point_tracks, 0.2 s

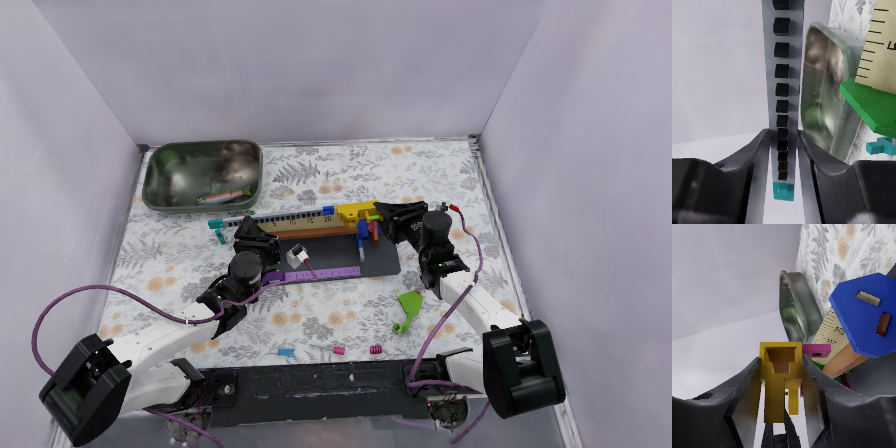R 111 -35 906, -40 -61 68, 5 73 68, 33. L -204 0 870, 10 -76 64, 2 64 76, 22. Camera 966, 1 -48 -88
0: (406.1, 240.7, 0.824)
1: (380.7, 201.7, 0.888)
2: (380.1, 217.8, 0.924)
10: (237.4, 265.9, 0.793)
11: (252.7, 229.7, 0.886)
12: (249.3, 218.3, 0.854)

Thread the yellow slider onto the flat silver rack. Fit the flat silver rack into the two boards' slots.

0: (405.9, 239.8, 0.821)
1: (380.3, 204.0, 0.891)
2: (379.8, 209.8, 0.905)
10: (237.5, 265.8, 0.793)
11: (251.9, 226.6, 0.877)
12: (250.2, 221.3, 0.862)
